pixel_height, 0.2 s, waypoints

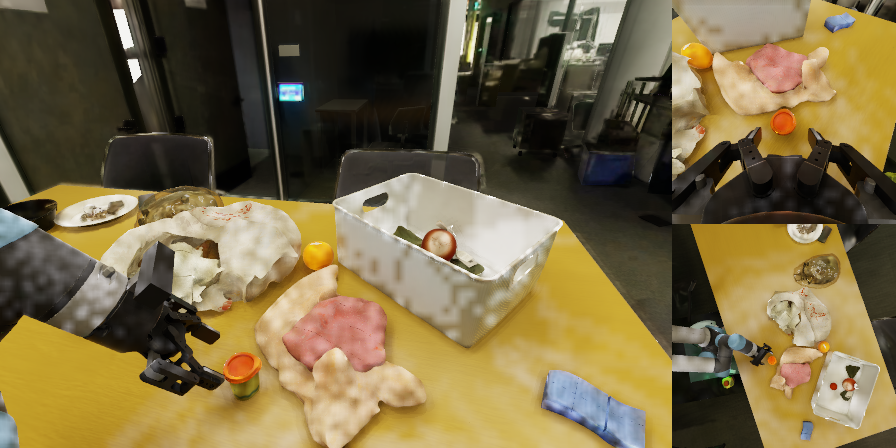R -184 379 319, 54 81 21, 36 0 -93, 72. Camera 470, -1 48 88, 100 3 0

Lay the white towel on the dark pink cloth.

R202347114500500500501
